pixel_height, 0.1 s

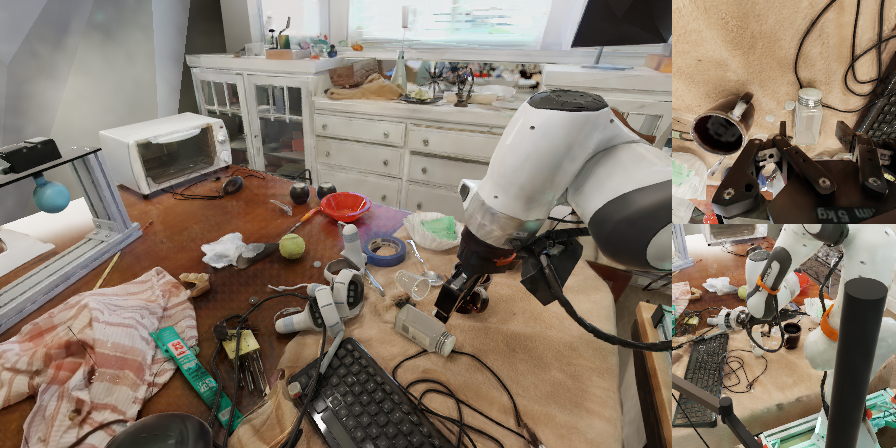R 189 406 407, -12 98 13, -70 1 -71, 65. Camera 506, -1 52 86, 100 1 0

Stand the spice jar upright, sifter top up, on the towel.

R444309093500501502499
